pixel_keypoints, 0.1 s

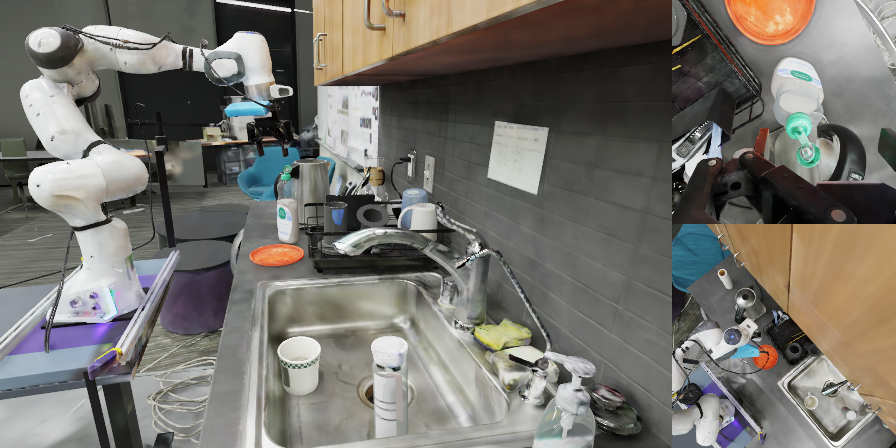R -189 -206 1179, 13 90 42, -88 -10 46, 88. Camera 556, -1 -95 -30

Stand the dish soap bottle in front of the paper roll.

R440339510462399520430397504
